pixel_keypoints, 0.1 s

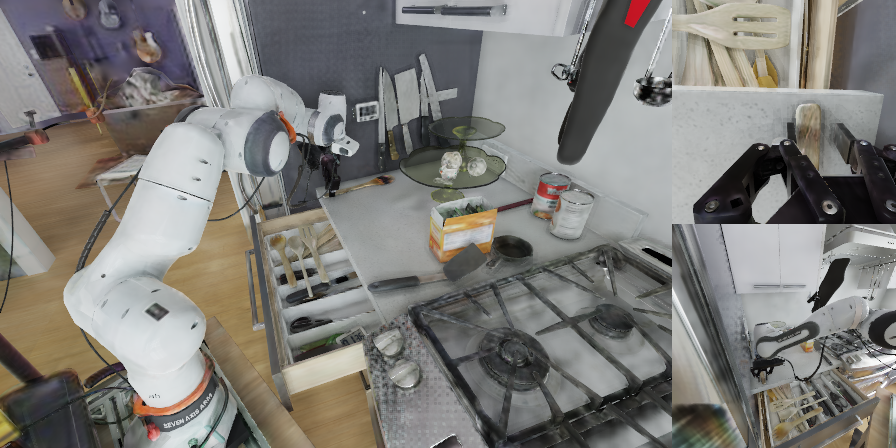R -20 -119 1183, -3 77 64, -32 -62 72, 41. Camera 590, -10 -82 -57

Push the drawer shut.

R495406499497456502493445495
